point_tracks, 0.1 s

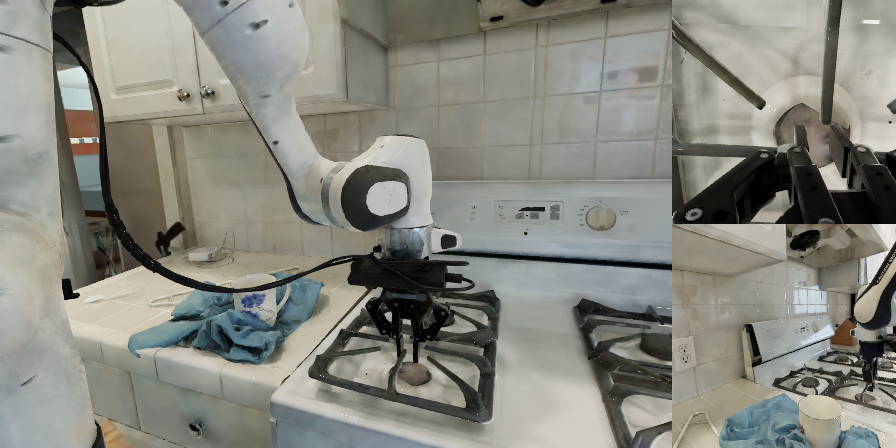R 118 210 631, 7 98 19, -92 -1 40, 19. Camera 377, -6 -97 -22
0: (405.5, 282.6, 0.608)
1: (420.3, 354.1, 0.623)
2: (396.9, 350.8, 0.638)

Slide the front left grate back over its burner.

0: (405.4, 271.8, 0.613)
1: (435.5, 343.4, 0.620)
2: (388.8, 338.7, 0.653)
